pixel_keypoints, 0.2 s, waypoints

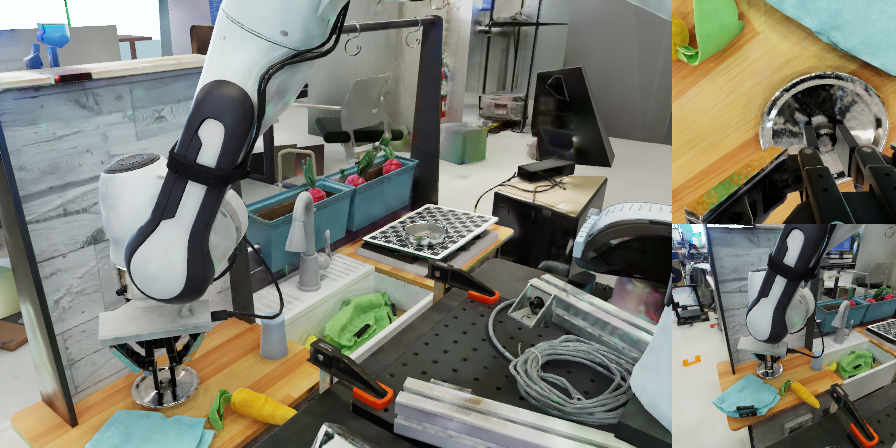R -256 230 826, -2 89 45, -96 11 -25, 17. Camera 554, 0 -92 -38

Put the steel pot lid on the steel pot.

R322597492339697488325700493
